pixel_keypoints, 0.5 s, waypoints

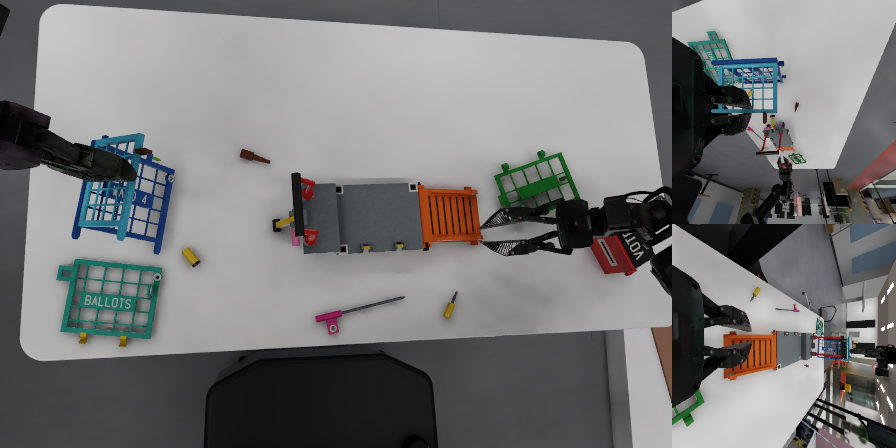R 264 19 851, -92 12 36, -7 -99 15, 22. L -271 -61 621, 52 21 83, 84 0 -54, 8. Camera 843, 18 -16 -97

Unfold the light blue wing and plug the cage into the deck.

R723505500650536500647497501 L176360393292414411281415406
